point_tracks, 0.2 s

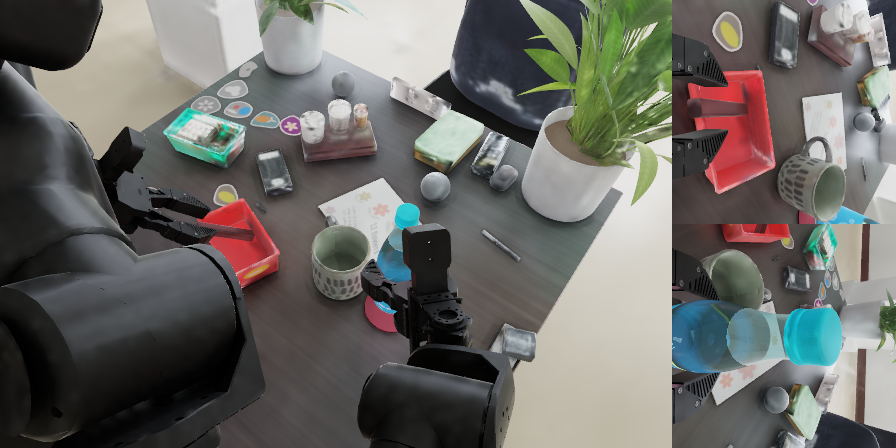R 92 63 797, -15 -29 95, 98 -14 12, 65. L -226 -1 894, 66 22 72, 37 74 -56, 46. Camera 790, 0 -61 -79
0: (420.0, 297.7, 0.683)
1: (369.1, 268.9, 0.792)
2: (422.9, 260.7, 0.802)
10: (140.1, 205.9, 0.807)
11: (209.2, 237.7, 0.875)
12: (200.6, 209.4, 0.913)

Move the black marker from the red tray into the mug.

0: (419.7, 298.5, 0.685)
1: (381.7, 267.6, 0.796)
2: (410.2, 263.2, 0.801)
10: (140.0, 205.8, 0.808)
11: (206.1, 228.1, 0.888)
12: (203.5, 219.0, 0.900)
